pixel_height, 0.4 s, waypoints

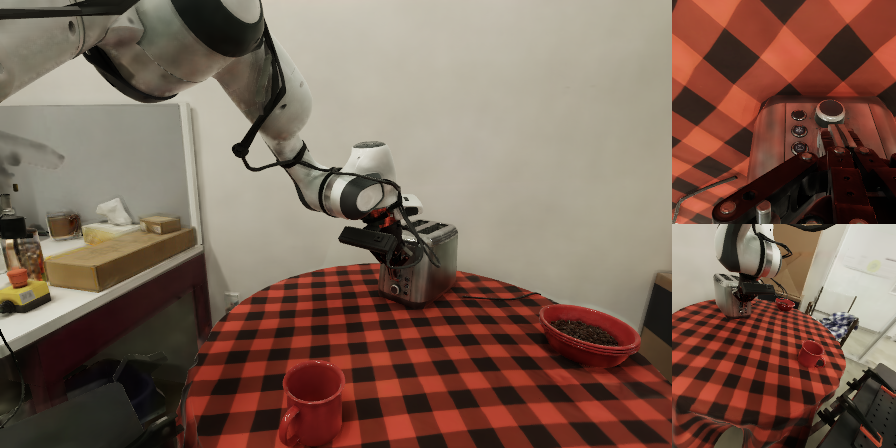R 148 331 788, 23 94 24, -74 0 68, 0. Camera 424, 0 25 97, 100 0 0

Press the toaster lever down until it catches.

R393266118504499497500
